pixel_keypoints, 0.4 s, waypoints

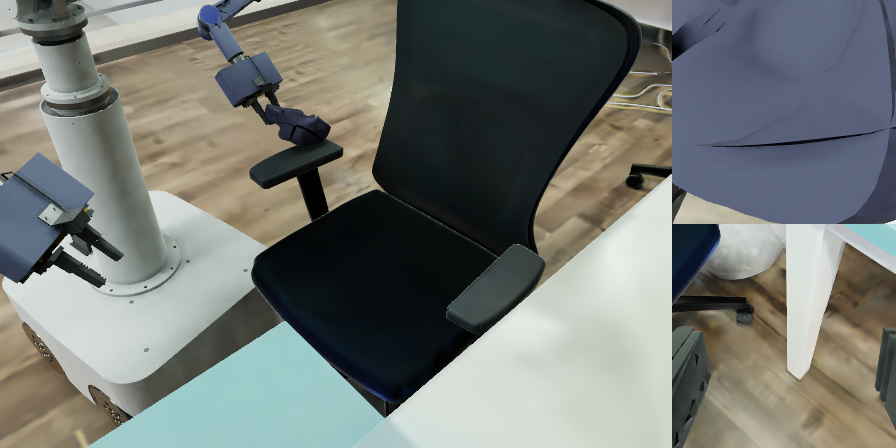R -301 54 681, 70 61 37, -15 63 -76, 41. L -158 -271 1317, 53 84 10, -66 49 -57, 42. Camera 1353, 0 -77 -64

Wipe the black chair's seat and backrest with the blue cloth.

R184476500281537502257589497 L411281503431348505445337500
